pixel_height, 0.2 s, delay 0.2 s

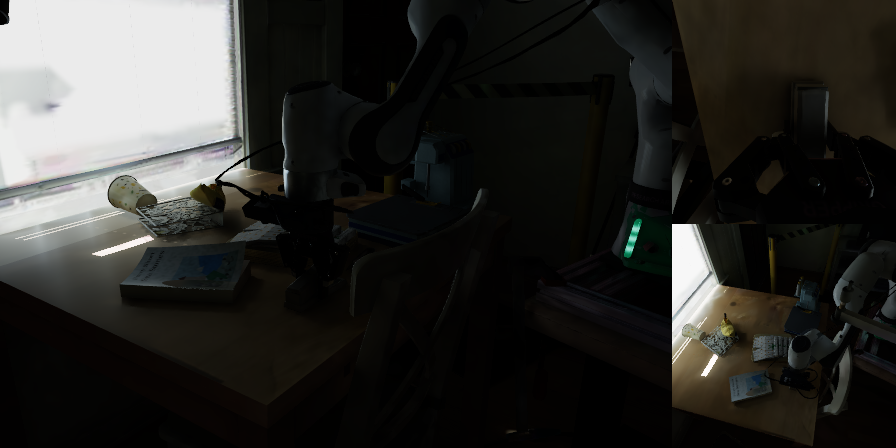R -41 433 912, 0 100 0, -82 0 58, 44. Camera 449, 0 33 95, 100 0 0

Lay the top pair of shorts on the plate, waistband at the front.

R313274045500500499518
